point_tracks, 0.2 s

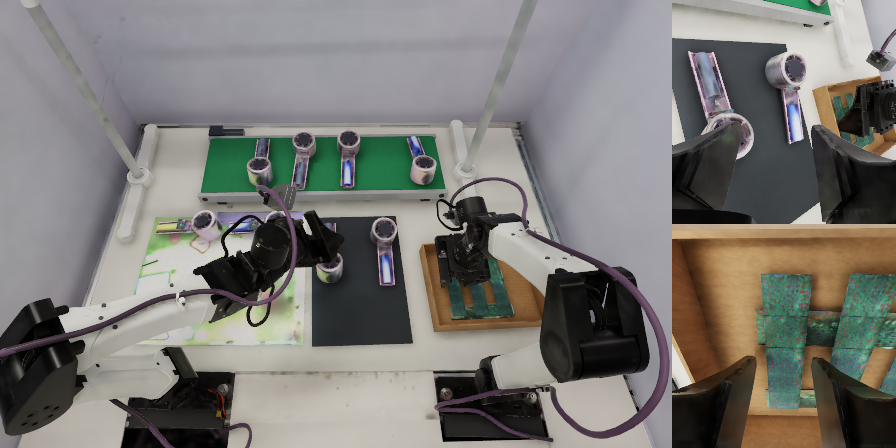R 273 129 890, -2 35 94, 100 -4 3, 44. L -21 29 782, 51 -47 72, 78 -10 -62, 56. Camera 851, 2 -52 -86
0: (473.2, 267.7, 0.777)
1: (441.0, 280.8, 0.889)
2: (468.7, 279.6, 0.891)
10: (289.7, 271.5, 0.695)
11: (340.2, 236.9, 0.758)
12: (311.5, 239.9, 0.805)

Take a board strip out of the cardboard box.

0: (472.6, 272.0, 0.782)
1: (440.9, 284.7, 0.894)
2: (468.2, 283.7, 0.896)
10: (289.7, 271.4, 0.695)
11: (340.2, 237.0, 0.758)
12: (311.4, 239.9, 0.805)
